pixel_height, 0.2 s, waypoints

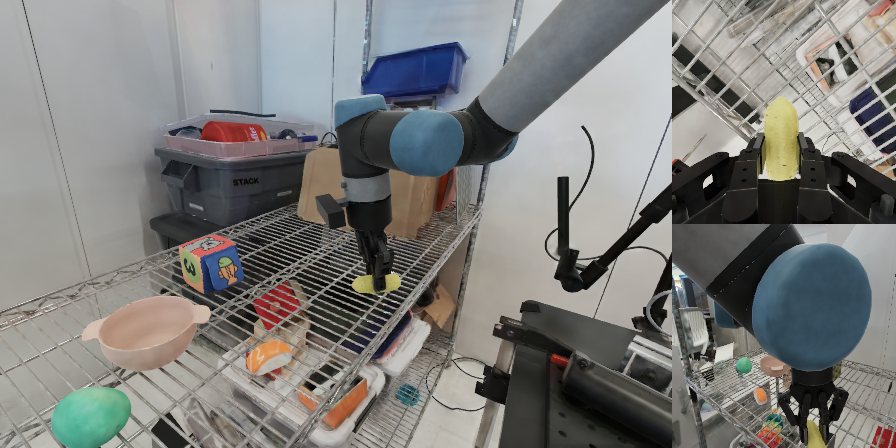R 84 303 527, 17 98 4, -26 0 97, 26. Camera 358, 2 36 93, 100 -4 0

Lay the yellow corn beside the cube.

R372275056500497500474
